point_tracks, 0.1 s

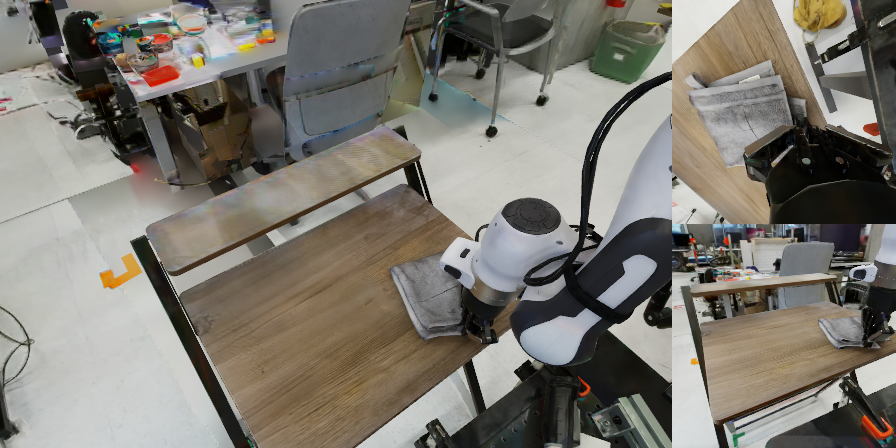R 250 198 845, -1 61 79, 11 78 -61, 9. Camera 775, 0 -68 -73
0: (483.9, 297.2, 0.750)
1: (464.2, 320.4, 0.854)
2: (468.7, 334.7, 0.836)

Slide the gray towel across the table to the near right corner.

0: (497.8, 292.9, 0.752)
1: (477.1, 319.3, 0.852)
2: (480.8, 328.9, 0.840)
